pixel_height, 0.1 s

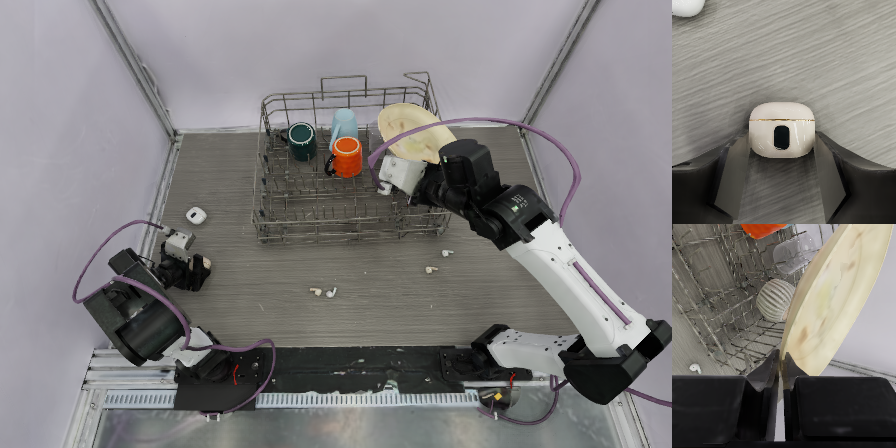R 164 615 472, -37 54 75, 27 -71 65, 4. L -395 922 424, 33 58 75, 92 0 -40, 54. Camera 941, -2 86 51, 100 3 0

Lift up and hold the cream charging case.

R470170327510499470496 L195267027498499501488
